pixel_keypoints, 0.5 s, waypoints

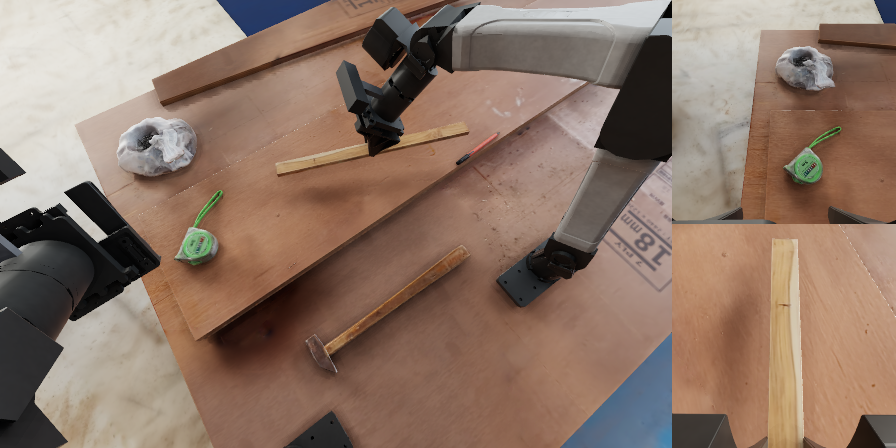R 78 -164 618, -51 46 73, -21 -89 41, 26. L -265 48 345, -43 -30 85, 81 -54 22, 74. Camera 584, 0 -38 -93

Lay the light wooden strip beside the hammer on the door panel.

R588413372547485384542474366 L249650500317528500240595500
